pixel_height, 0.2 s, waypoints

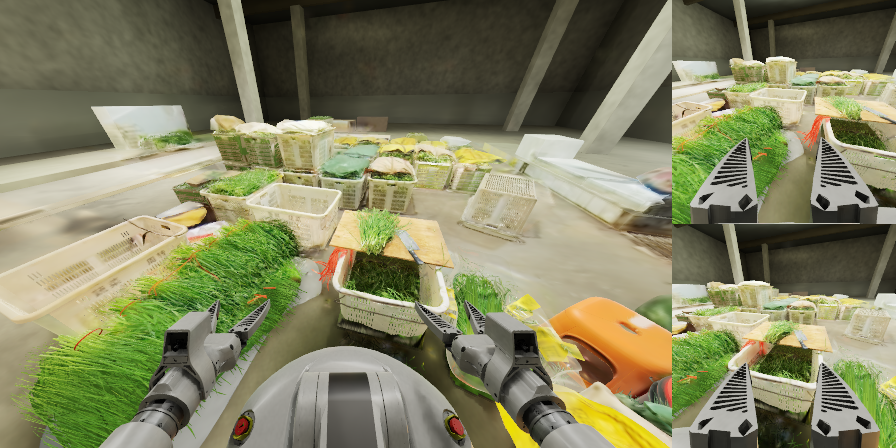R 273 446 296, -2 36 93, 100 1 2, 119. L -246 442 298, -3 36 93, 100 2 3, 119. Base. Head 0 33. Camera 987, 0 54 84, 100 1 0

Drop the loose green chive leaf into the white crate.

R442306541500500500499 L243305546500500500499 B510498509
